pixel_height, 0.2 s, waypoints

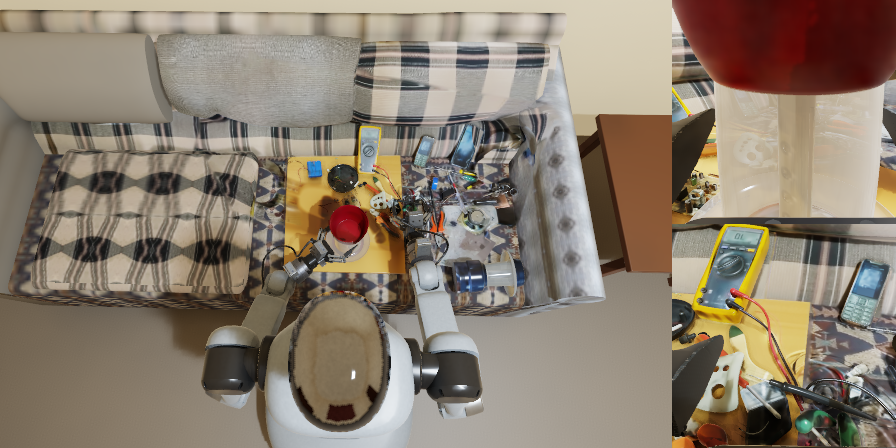R 234 1315 518, -10 27 96, 99 -3 11, 98. L 28 1296 394, 81 -12 58, 58 0 -81, 98. Camera 1389, -1 95 31, 100 1 0

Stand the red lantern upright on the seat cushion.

L351232094500500500500
